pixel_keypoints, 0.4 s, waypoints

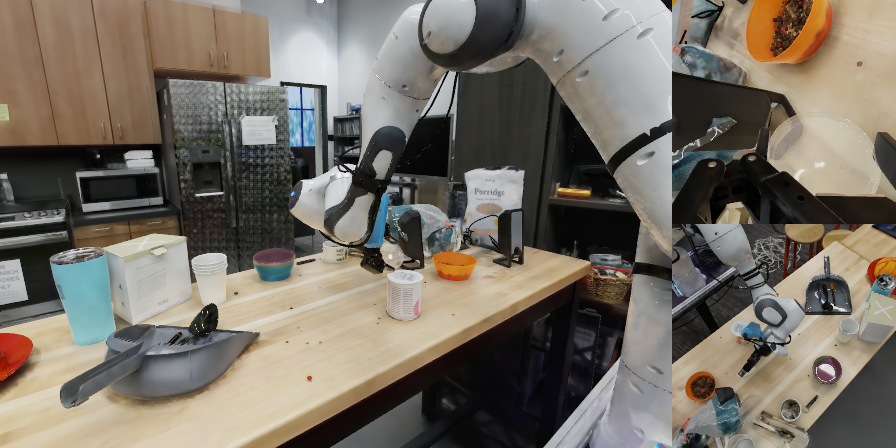R 156 86 942, 74 44 52, -20 87 -45, 78. Camera 385, -2 -97 -24

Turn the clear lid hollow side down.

R529520489569534451548562528
